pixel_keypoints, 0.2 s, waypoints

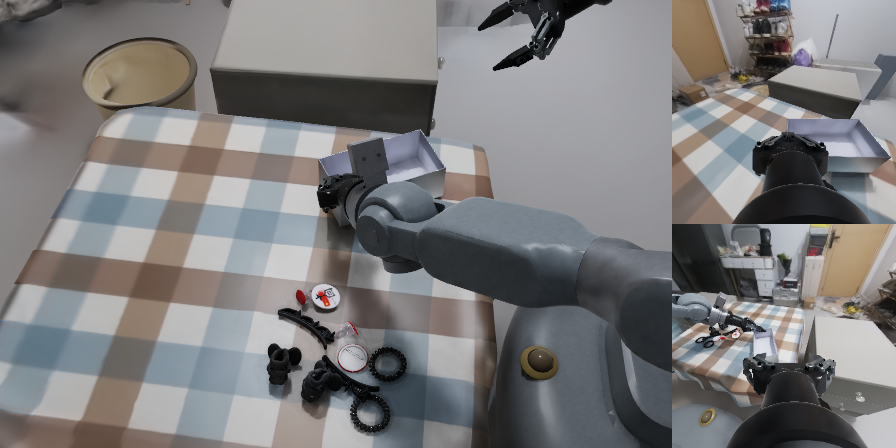R 235 -275 1053, -81 43 40, -10 -77 63, 101. L -14 -71 1074, -30 -23 92, 93 -29 23, 2. Camera 851, 0 -63 -78

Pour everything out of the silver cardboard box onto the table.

L515459507496435506486440507
